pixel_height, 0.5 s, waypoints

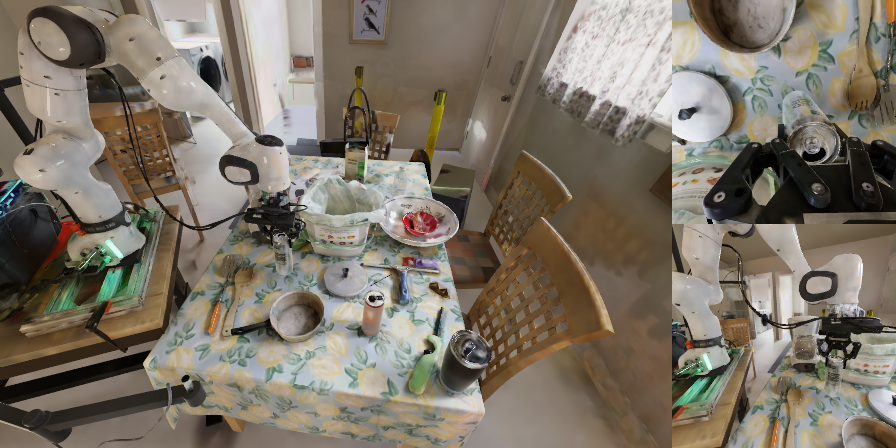R -174 614 680, -2 100 -1, -99 -2 13, 56. Camera 778, 0 62 79, 100 0 0

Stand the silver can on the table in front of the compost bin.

R287250137501500498461
